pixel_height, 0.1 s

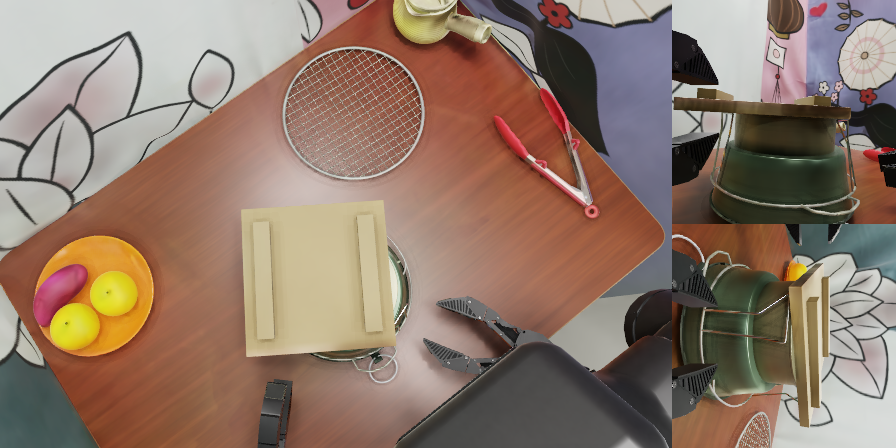R 156 848 10, -90 23 37, 37 -4 93, 55. L -80 775 -81, 10 1 99, 6 100 -1, 46. Camera 920, 0 98 20, 100 0 0

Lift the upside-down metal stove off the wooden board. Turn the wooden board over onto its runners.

R434328071499500503499 L281389147501502503499
